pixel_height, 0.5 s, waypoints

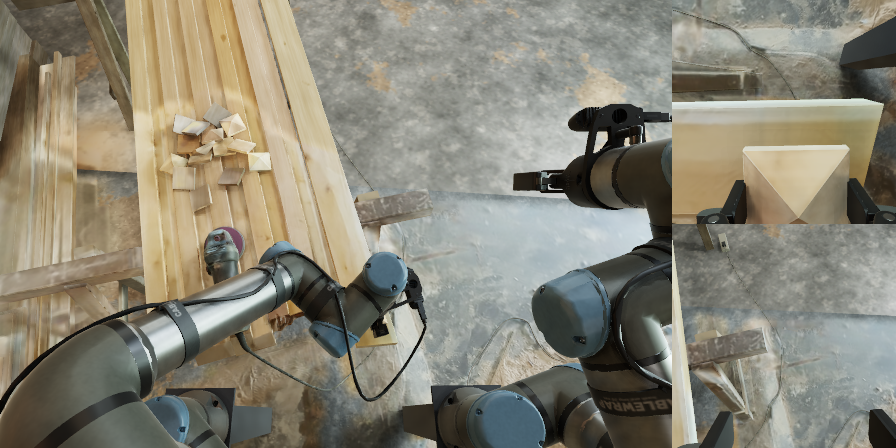R 344 578 350, -1 87 50, 100 1 0, 88. L 68 946 215, 0 100 0, 25 0 -97, 65. Camera 1014, -1 90 43, 100 2 0

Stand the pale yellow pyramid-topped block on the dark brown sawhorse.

L371316043500500500460
